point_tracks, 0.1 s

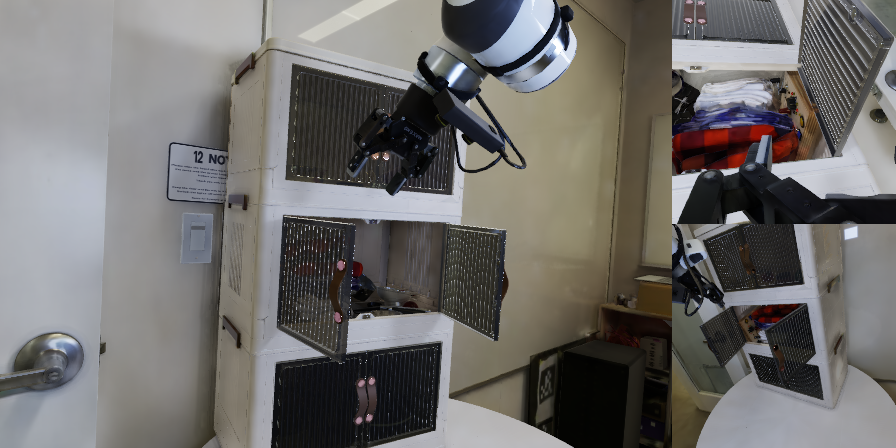R 54 -63 654, -54 78 33, -74 -24 -63, 87. Camera 529, 6 -100 -3
0: (415.2, 119.7, 0.614)
1: (391.6, 194.3, 0.688)
2: (345.4, 173.9, 0.620)

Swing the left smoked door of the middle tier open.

0: (413.5, 120.8, 0.616)
1: (391.3, 194.7, 0.692)
2: (345.0, 176.2, 0.623)
